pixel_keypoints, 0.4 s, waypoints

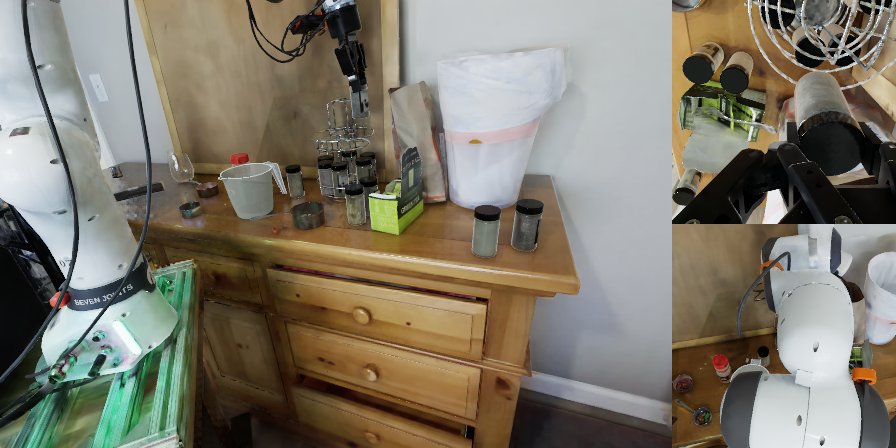R 58 -336 840, 29 88 38, 37 -47 80, 44. Camera 373, -11 -89 -44

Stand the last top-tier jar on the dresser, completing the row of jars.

R505188380518281405521280371
